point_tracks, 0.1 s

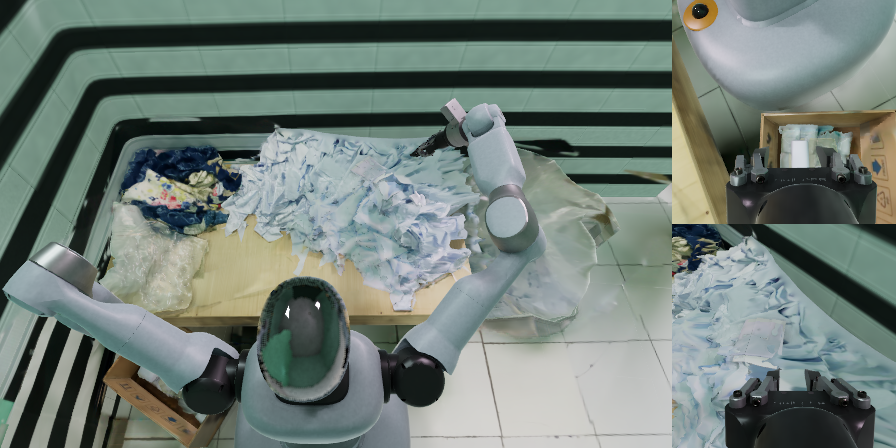R 258 -233 1298, -43 10 90, 68 -62 40, 29. L -457 407 1229, 36 55 75, -45 81 -38, 58. Camera 1306, 0 -54 -84
0: (439.8, 141.4, 1.190)
1: (410.7, 156.3, 1.288)
2: (419.9, 147.9, 1.307)
10: (160.5, 343.6, 1.139)
11: (179.9, 368.4, 1.214)
12: (194.8, 344.7, 1.244)

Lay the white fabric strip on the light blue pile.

done
